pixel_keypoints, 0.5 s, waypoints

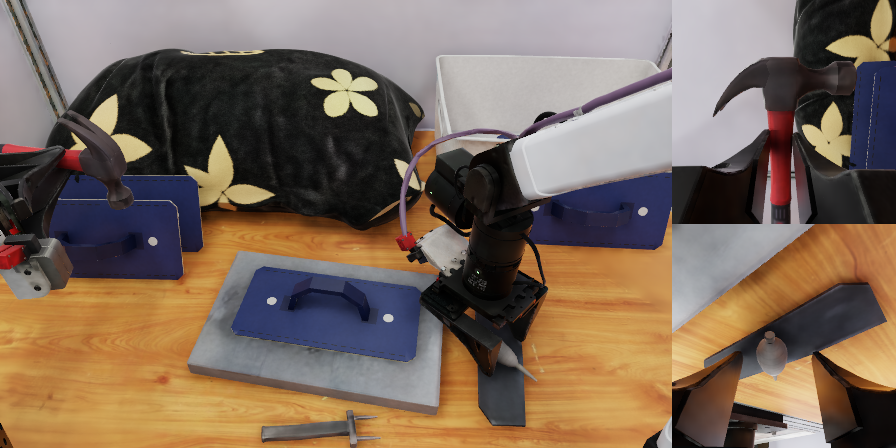R 201 150 620, 3 75 66, 73 -47 50, 65. L -301 -62 546, 69 -49 54, 3 76 65, 22. Camera 549, -2 -75 -67

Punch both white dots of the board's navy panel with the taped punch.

R682585498638716496678652502 L120494500228426487221404514
